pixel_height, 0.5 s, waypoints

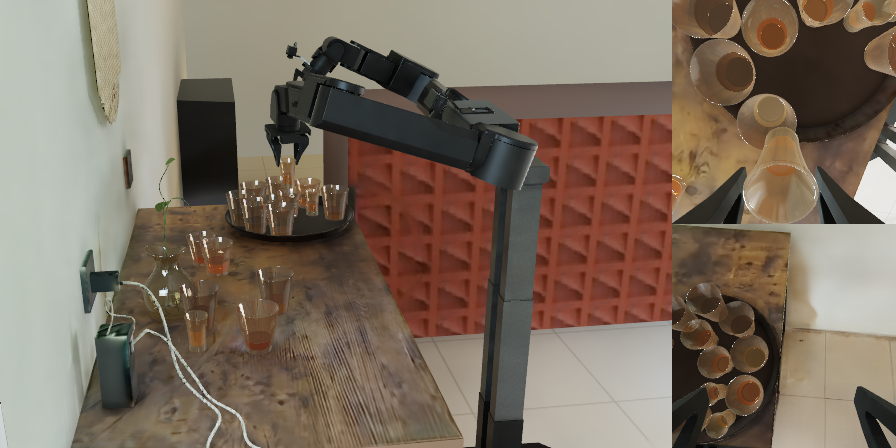R -111 428 2229, -62 77 -15, -23 0 97, 98. L -123 531 1918, -5 98 17, 93 -1 36, 45. Camera 737, 0 34 94, 100 0 0

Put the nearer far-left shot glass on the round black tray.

R297096308500500500501 L285162186501520501489
